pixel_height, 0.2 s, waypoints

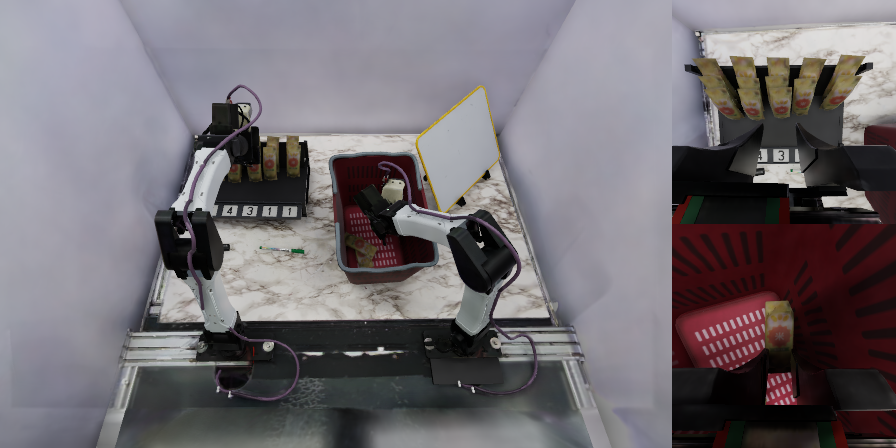R 170 907 528, 29 72 64, 95 -16 -25, 31. L -259 762 670, 2 70 71, 100 0 -2, 52. Camera 957, 0 87 50, 100 0 0

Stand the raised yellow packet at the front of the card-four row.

R397220122486471466495 L247157195500500500499
